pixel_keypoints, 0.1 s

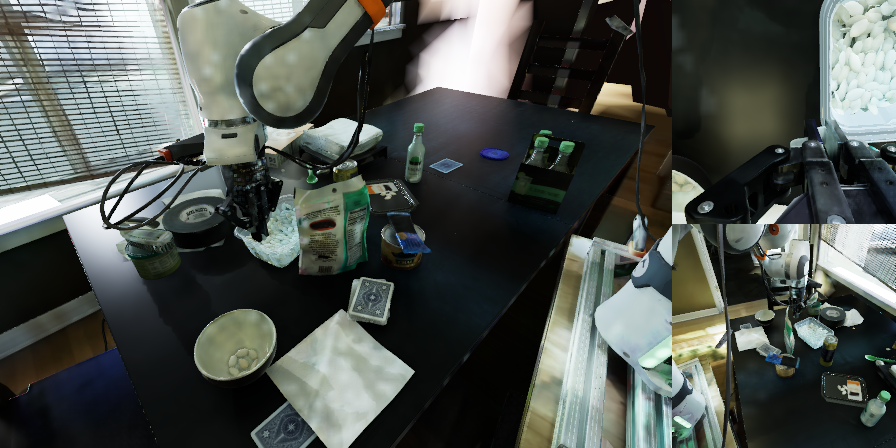R -138 15 591, 5 82 57, 59 -49 64, 11. Camera 467, -3 -81 -58

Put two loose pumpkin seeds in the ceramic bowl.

R391419414403520432411511421
